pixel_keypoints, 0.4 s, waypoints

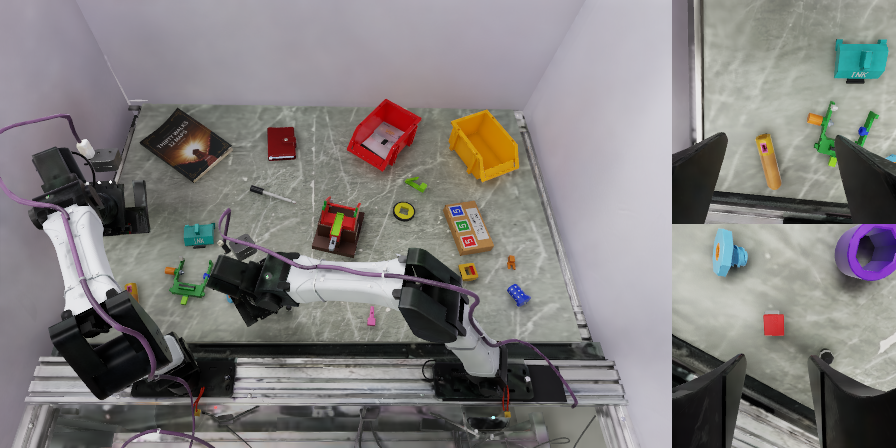R -153 170 937, -29 13 95, 82 -48 32, 53. L -429 3 899, -9 -6 99, 99 -7 8, 90. Camera 953, 3 -52 -85

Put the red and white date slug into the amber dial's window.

R433625500409629501438605499 L262508500319499500259505500
